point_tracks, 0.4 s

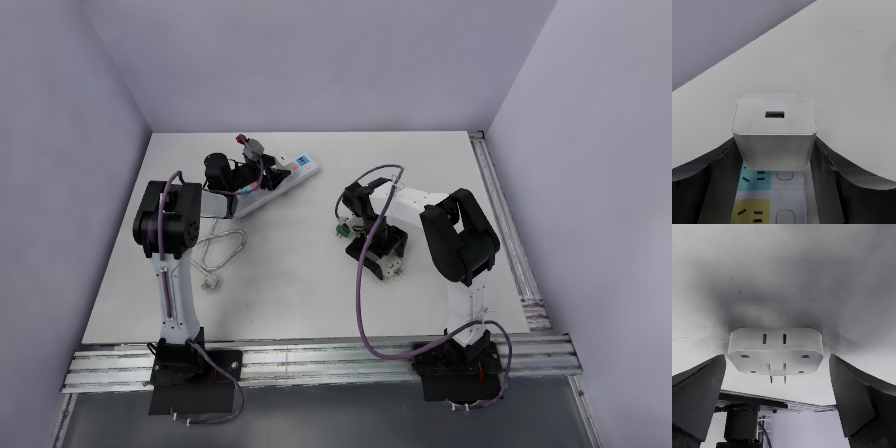R 141 107 915, 14 62 77, 67 -63 39, 87. L -161 -170 989, 80 -50 33, 60 70 -40, 54. Camera 857, 2 -51 -86
0: (386.8, 237.2, 0.823)
1: (375.4, 277.0, 0.895)
2: (399.6, 250.3, 0.936)
10: (244.7, 184.7, 0.949)
11: (288.0, 174.0, 0.974)
12: (274.6, 158.1, 1.004)

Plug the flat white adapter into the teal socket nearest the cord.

0: (386.9, 237.8, 0.824)
1: (375.6, 277.5, 0.896)
2: (399.8, 250.9, 0.937)
10: (244.6, 186.0, 0.954)
11: (283.9, 170.8, 0.988)
12: (277.9, 163.8, 1.002)
